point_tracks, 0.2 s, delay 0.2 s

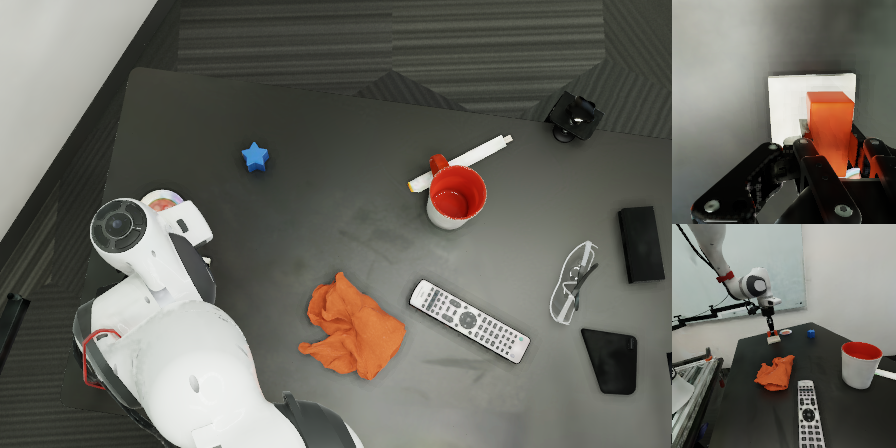R -262 78 1273, -1 23 97, -98 -21 4, 30. Camera 1308, 0 -22 -98
0: (158.9, 258.5, 1.156)
1: (189.6, 275.3, 1.272)
2: (159.6, 268.8, 1.274)

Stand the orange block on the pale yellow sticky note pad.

0: (160.2, 258.0, 1.154)
1: (182.2, 271.7, 1.271)
2: (170.2, 269.6, 1.272)
